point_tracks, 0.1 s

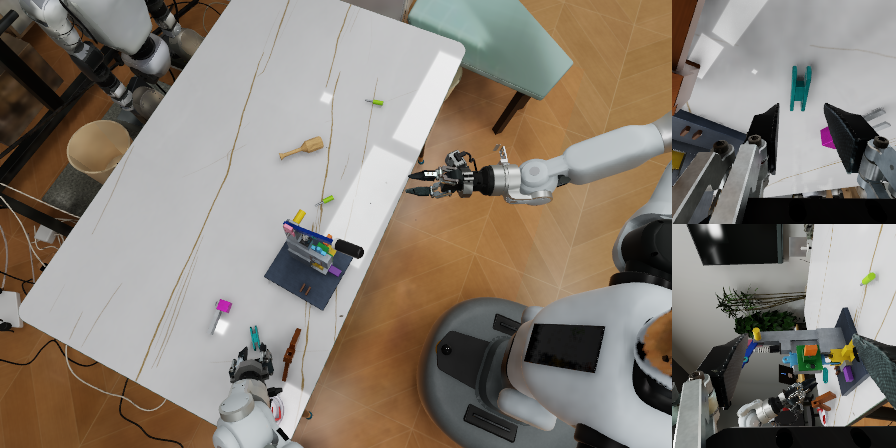R 177 -97 1022, -100 4 4, 5 32 95, 84. L -194 294 1006, -12 -21 97, -97 23 -7, 39. Camera 1100, 0 -31 -95
0: (459.4, 181.9, 1.018)
1: (411.9, 174.6, 0.973)
2: (406.8, 192.4, 1.071)
10: (250.6, 375.7, 0.890)
11: (242.2, 350.8, 1.004)
12: (266.7, 344.4, 1.008)

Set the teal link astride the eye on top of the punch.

0: (459.9, 180.7, 1.021)
1: (412.6, 172.8, 0.976)
2: (407.4, 191.2, 1.075)
10: (250.0, 376.2, 0.888)
11: (241.5, 351.3, 1.003)
12: (265.8, 345.0, 1.007)
